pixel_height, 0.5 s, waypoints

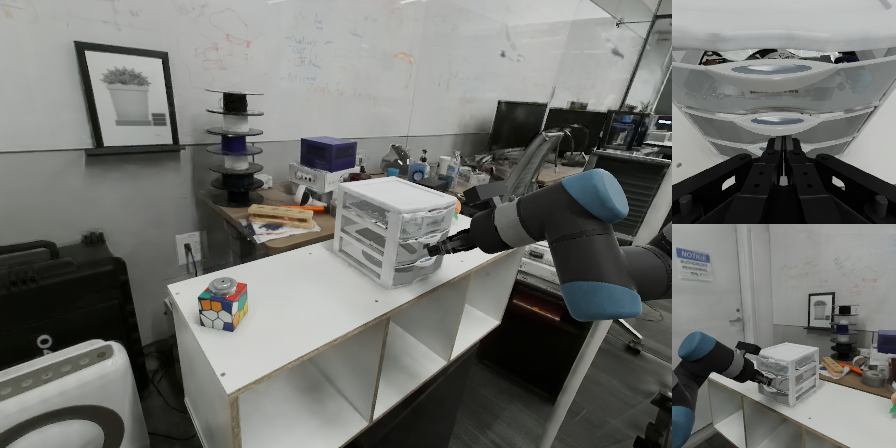R 227 290 592, -46 64 62, 80 0 60, 1. Camera 375, 3 39 92, 100 -7 0

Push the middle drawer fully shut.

R451245109500500500540
